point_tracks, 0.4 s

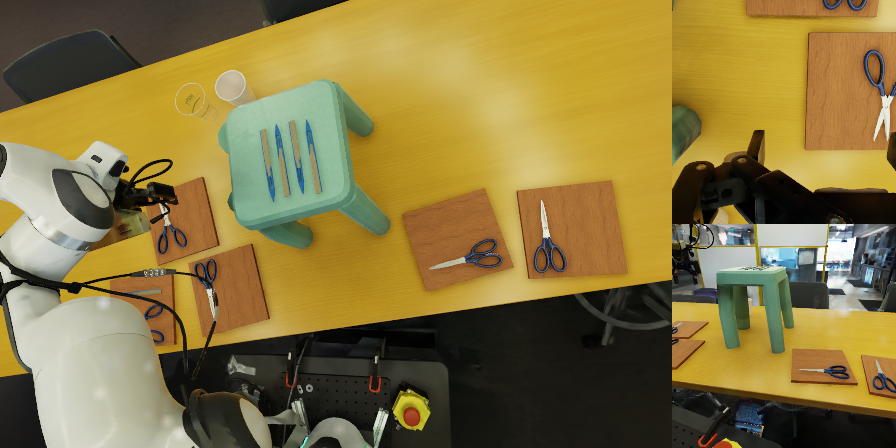R -399 -38 825, 20 12 97, -94 29 16, 84. Camera 965, -22 -11 -97
0: (117.4, 196.7, 0.709)
1: (179.2, 200.0, 0.817)
2: (139.5, 213.8, 0.834)

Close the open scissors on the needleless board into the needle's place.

0: (118.2, 210.4, 0.840)
1: (171.7, 211.1, 0.947)
2: (138.1, 223.2, 0.965)
